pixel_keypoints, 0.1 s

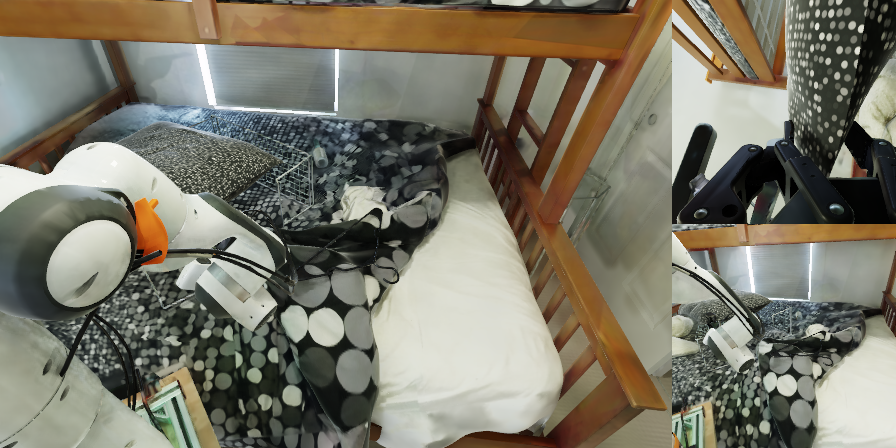R -403 -5 829, -76 -57 31, -15 61 78, 47. Camera 906, 0 -76 -65

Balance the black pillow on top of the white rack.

R358543501322492514324503478
